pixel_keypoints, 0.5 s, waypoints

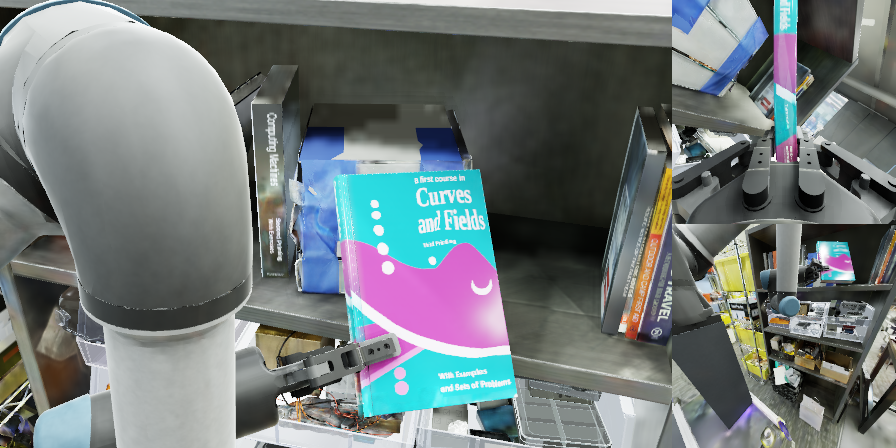R 38 121 608, 93 -24 26, 21 -24 -95, 22. Camera 460, 0 -89 -47

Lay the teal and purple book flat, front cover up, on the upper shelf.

R472756546595756473597740515
